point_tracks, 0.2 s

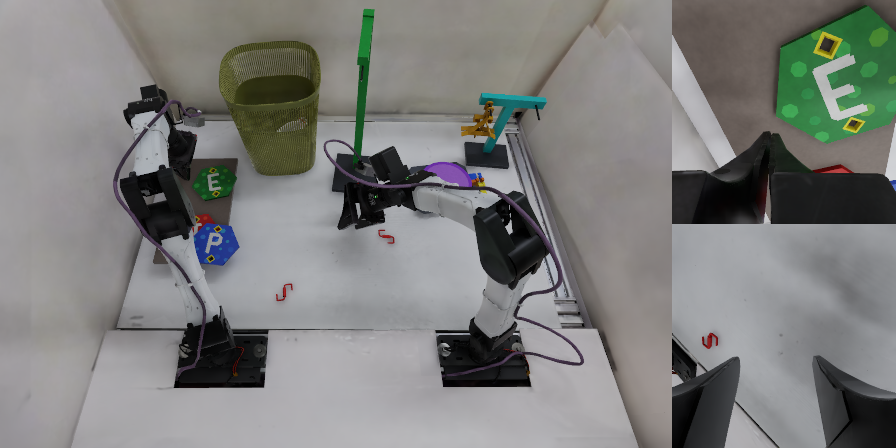R 35 -1 990, -66 23 72, 73 0 68, 60. L -408 -136 1041, 2 27 96, 98 16 -7, 0. Camera 943, 0 -50 -87
0: (384.2, 211.9, 0.905)
1: (338.3, 223.4, 0.963)
2: (360.1, 223.4, 1.018)
10: (167.0, 154.4, 0.926)
11: (190.3, 174.7, 1.040)
12: (183.3, 173.5, 1.042)

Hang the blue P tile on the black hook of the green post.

0: (371.3, 215.8, 0.911)
1: (322.5, 224.4, 0.955)
2: (345.1, 226.9, 1.021)
10: (165.3, 152.6, 0.934)
11: (187.5, 172.0, 1.050)
12: (180.4, 171.1, 1.051)
